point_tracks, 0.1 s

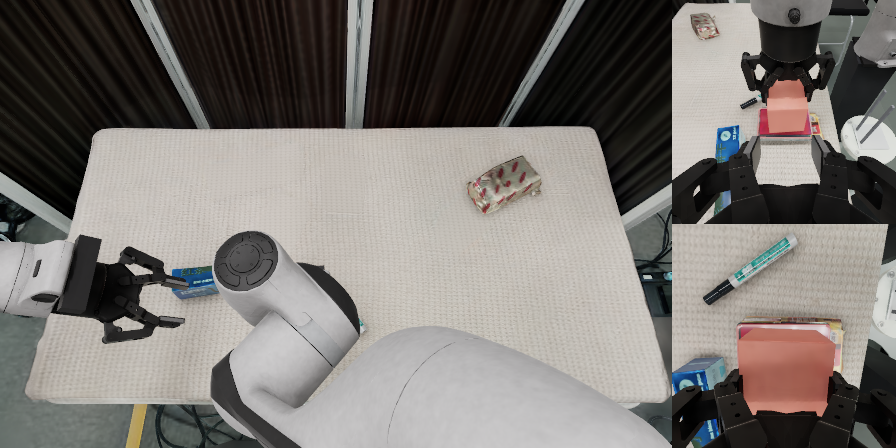R -91 165 750, 1 39 92, 4 92 -39, 62. L -244 119 656, 76 26 59, 1 91 -41, 46. Camera 872, 0 -39 -92
0: (273.5, 303.8, 0.640)
1: (283.4, 295.6, 0.766)
2: (282.9, 343.5, 0.734)
10: (87.4, 288.7, 0.584)
11: (171.4, 324.4, 0.642)
12: (177.8, 281.5, 0.669)

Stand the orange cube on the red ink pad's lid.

0: (273.2, 305.4, 0.658)
1: (282.3, 308.6, 0.776)
2: (282.1, 332.7, 0.759)
10: (87.3, 288.8, 0.584)
11: (171.3, 324.5, 0.642)
12: (177.7, 281.5, 0.669)
